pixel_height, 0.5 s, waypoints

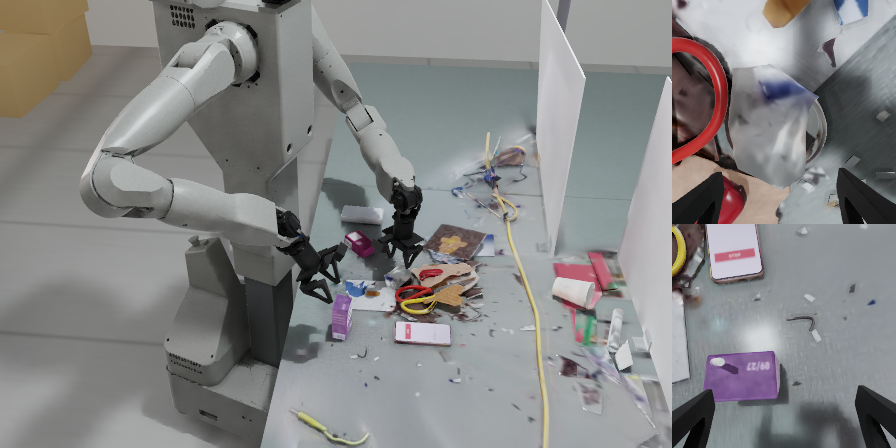R -10 1134 1361, 57 81 -15, -25 0 -97, 81. L 185 1226 1606, -5 100 -2, -65 -1 76, 64. Base. Head 0 57. Camera 1310, 0 56 83, 100 0 0

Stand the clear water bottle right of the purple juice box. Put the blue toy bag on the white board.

R338304190497513498496 L410245097498492499501 B500500500
